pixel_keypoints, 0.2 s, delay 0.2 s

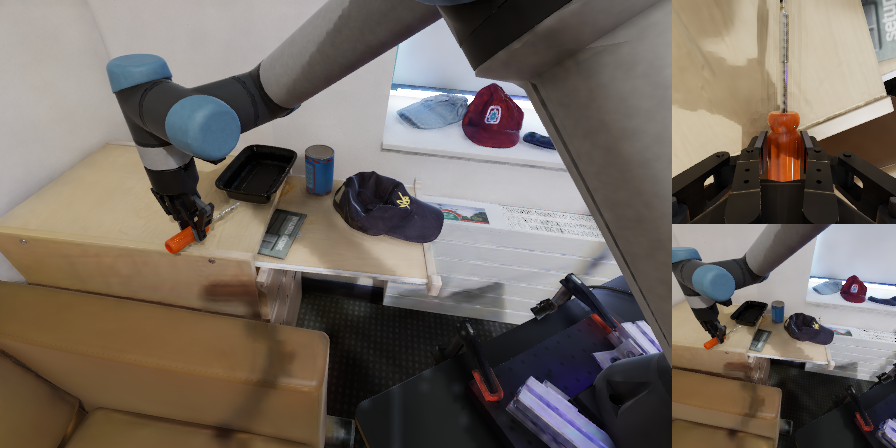R -277 11 625, -4 75 66, 88 34 -34, 28. Camera 476, 5 -75 -66

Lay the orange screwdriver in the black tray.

R357346495368434485377436506
